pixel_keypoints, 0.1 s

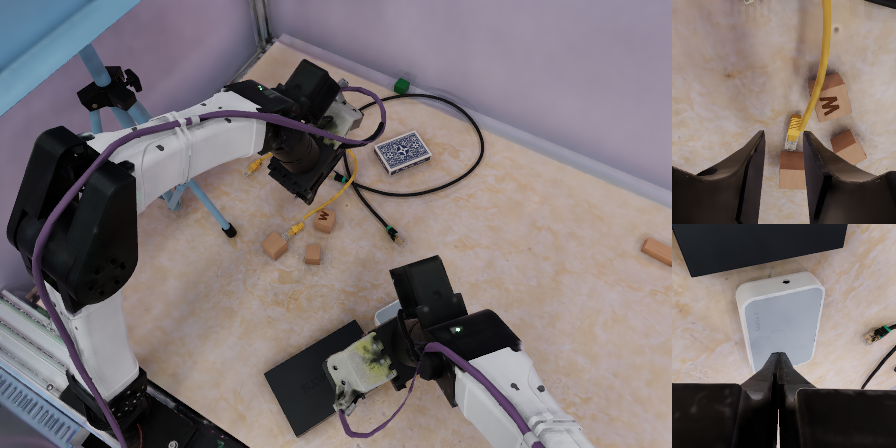R 107 153 707, -22 21 95, -46 -88 9, 0. L -54 -55 807, 22 20 96, 76 58 -29, 28. Camera 762, 0 -48 -88

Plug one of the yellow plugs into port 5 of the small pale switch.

R609656499576667500570648499 L452420528468492513450469513
